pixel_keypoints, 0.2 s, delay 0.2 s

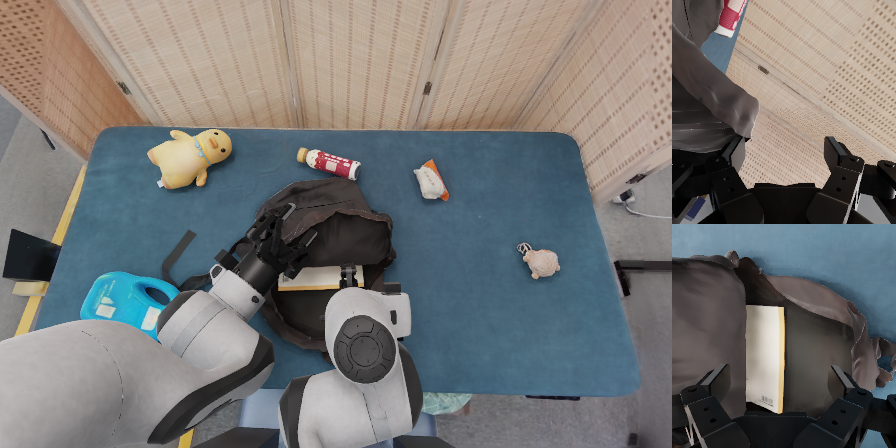R 23 147 726, -3 3 100, 5 100 -2, 85. L -69 -4 712, 59 -74 33, -47 -65 -60, 70. Camera 883, 0 -39 -92

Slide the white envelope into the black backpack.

R559618441546567457550650443 L425568500451472498477520503
